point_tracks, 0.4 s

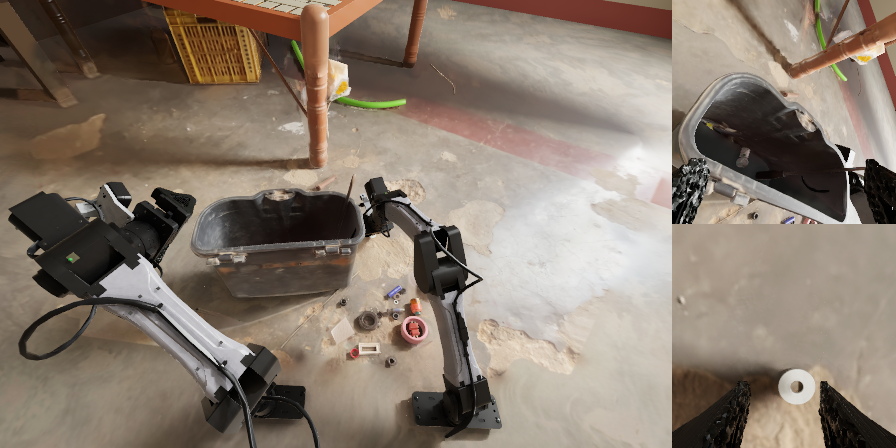R 122 24 1029, -10 34 94, 96 -22 18, 43. L -294 -11 547, 12 -37 92, 64 -68 -36, 94. Camera 850, 1 -62 -78
0: (379.0, 218.6, 0.917)
1: (362.3, 232.9, 1.024)
2: (379.3, 228.8, 1.035)
10: (128.0, 246.5, 0.436)
11: (191.9, 195.9, 0.526)
12: (164.4, 238.2, 0.567)

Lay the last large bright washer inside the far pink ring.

0: (379.8, 221.9, 0.933)
1: (363.6, 235.8, 1.039)
2: (380.0, 231.7, 1.050)
10: (128.0, 246.6, 0.436)
11: (192.0, 195.9, 0.526)
12: (164.4, 238.2, 0.567)
